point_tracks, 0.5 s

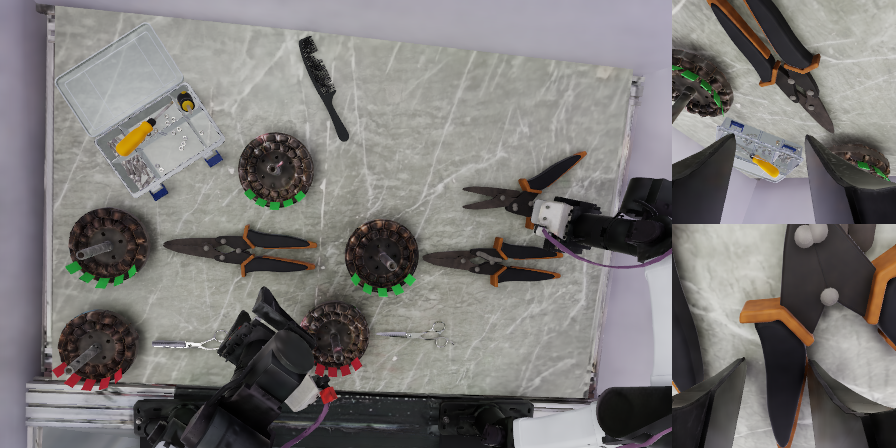R 436 -2 827, -42 -16 89, 17 -98 -10, 45. L -124 132 643, 5 -33 94, -64 72 28, 52. Camera 804, 8 11 -99
0: (612.6, 233.9, 0.720)
1: (548.2, 238.8, 0.830)
2: (555.3, 207.1, 0.824)
10: (236.3, 356.2, 0.530)
11: (244.2, 322.9, 0.654)
12: (271.1, 292.7, 0.633)

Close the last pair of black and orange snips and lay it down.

0: (613.2, 234.4, 0.719)
1: (549.1, 239.8, 0.830)
2: (556.3, 207.6, 0.824)
10: (236.3, 356.3, 0.530)
11: (244.3, 322.8, 0.654)
12: (271.1, 292.7, 0.633)
